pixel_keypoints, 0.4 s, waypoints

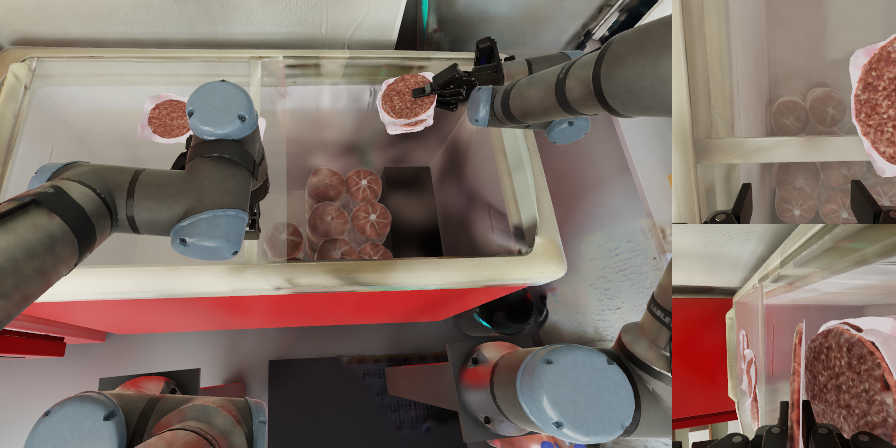R 181 -284 859, -97 9 22, 24 34 91, 11. L -151 -21 727, -7 34 94, -5 -94 34, 70. Camera 722, 7 -35 -93

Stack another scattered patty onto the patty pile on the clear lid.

R637296504580305507581317507 L410441500420452499419515501
